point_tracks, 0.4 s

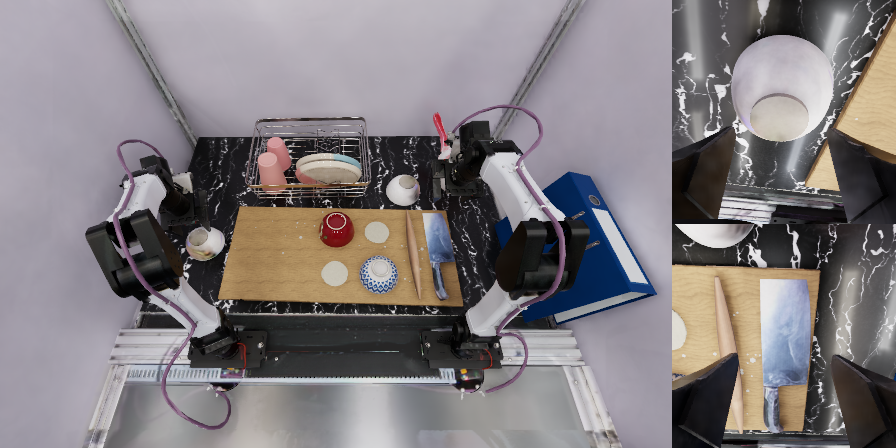R 319 -77 846, 1 13 99, 100 -1 0, 77. L -420 13 881, -3 30 95, 98 -18 9, 77. Camera 854, -1 -51 -86
0: (466.4, 186.3, 0.727)
1: (431.3, 197.1, 0.846)
2: (465.5, 196.7, 0.846)
10: (174.5, 215.1, 0.766)
11: (210.9, 225.3, 0.885)
12: (177.3, 231.3, 0.876)

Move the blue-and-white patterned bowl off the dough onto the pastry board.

0: (466.4, 186.3, 0.727)
1: (431.2, 197.2, 0.846)
2: (465.5, 196.7, 0.846)
10: (192.0, 213.6, 0.728)
11: (228.8, 224.9, 0.845)
12: (193.9, 228.8, 0.841)
